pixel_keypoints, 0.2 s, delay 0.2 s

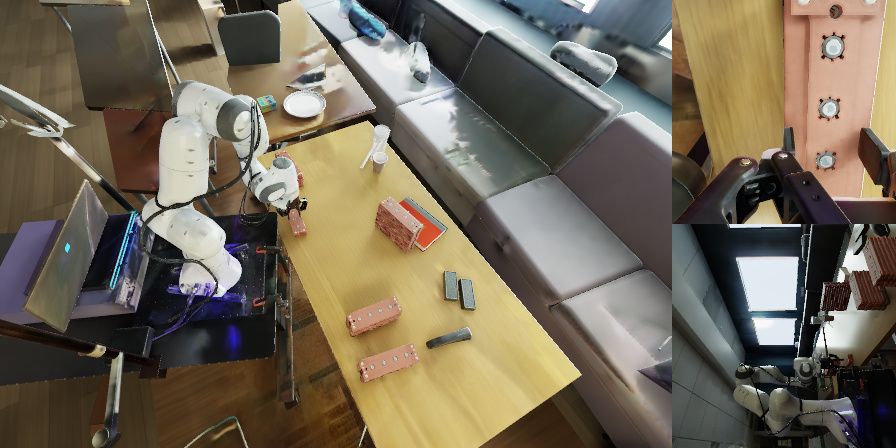R -193 -39 1367, 0 53 85, 94 -29 18, 50. Camera 1173, 1 -54 -84

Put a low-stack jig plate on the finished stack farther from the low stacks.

R459462469458488473465485469
